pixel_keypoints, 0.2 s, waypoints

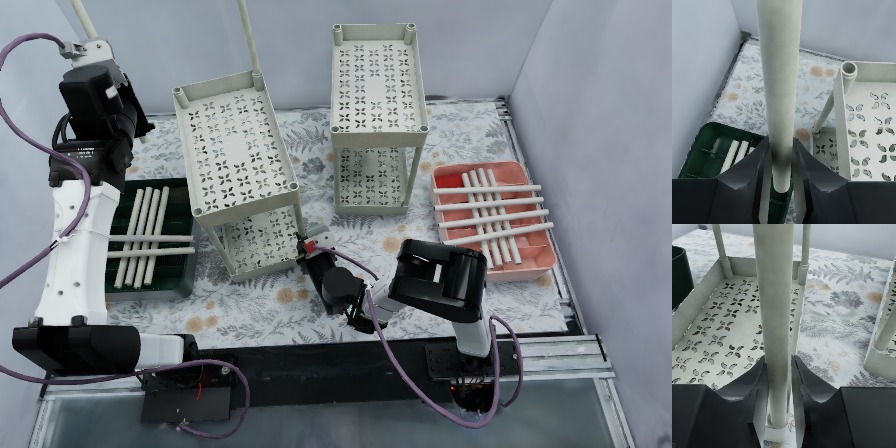R -73 23 911, -43 -81 40, 90 -38 20, 15. L -379 -207 758, -31 -60 74, 94 -29 15, 14. Camera 929, -2 -49 -87

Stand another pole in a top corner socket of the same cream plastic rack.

R490585500463518502471513498 L285336493301264456291266461
